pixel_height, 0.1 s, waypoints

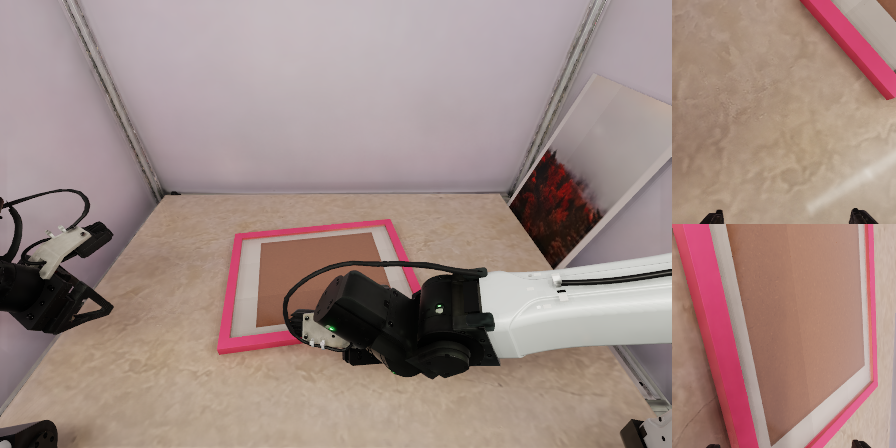R 26 442 296, -26 68 68, 2 -70 71, 55. L -380 396 290, 24 86 44, 87 1 -50, 54. Camera 579, 0 64 77, 100 0 0

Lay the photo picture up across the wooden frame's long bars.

R372334091491498476499 L092300183499500500500
